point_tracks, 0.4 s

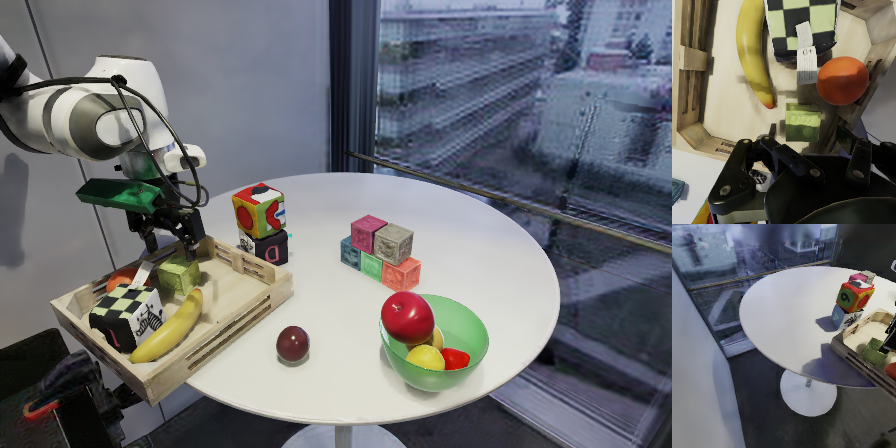R -307 59 742, 0 88 48, -95 -15 28, 85. Camera 483, 0 -88 -48
0: (159.1, 197.3, 0.684)
1: (196.7, 260.2, 0.727)
2: (150.2, 250.6, 0.757)

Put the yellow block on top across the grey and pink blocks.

0: (165.6, 216.3, 0.707)
1: (201.5, 276.3, 0.749)
2: (156.4, 266.5, 0.779)
